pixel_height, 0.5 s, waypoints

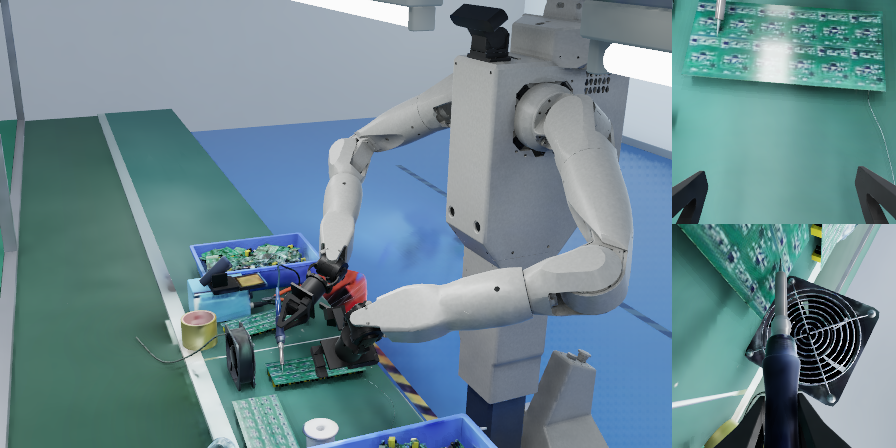R -132 877 1689, -57 43 -70, -2 -86 -51, 19. L 4 865 1471, -24 79 57, 92 0 39, 90. Base. Camera 961, 0 34 94, 100 0 0

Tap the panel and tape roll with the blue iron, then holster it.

R288322095500499498481 L338367096500500500501 B500500500
